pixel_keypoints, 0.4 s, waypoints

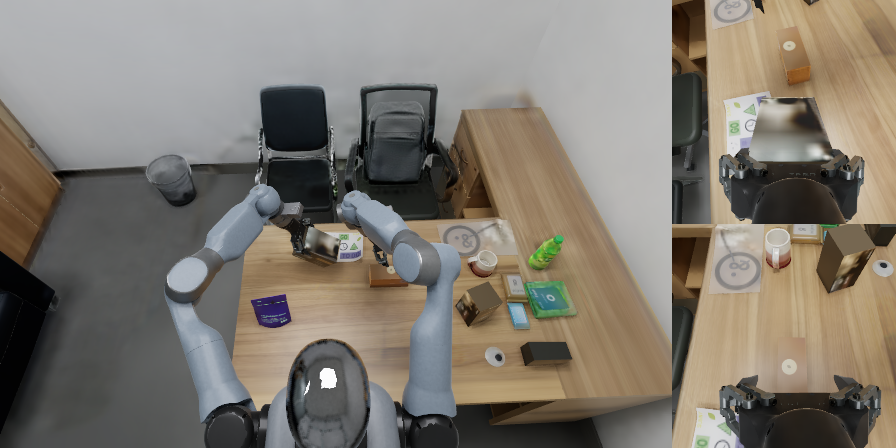R 180 106 1318, 39 53 76, 3 81 -58, 103. L -85 73 1365, 46 49 74, -18 87 -46, 93. Camera 1349, -1 -57 -82

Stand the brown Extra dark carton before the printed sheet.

R540520500548521502552569498 L474538541500565524500540513
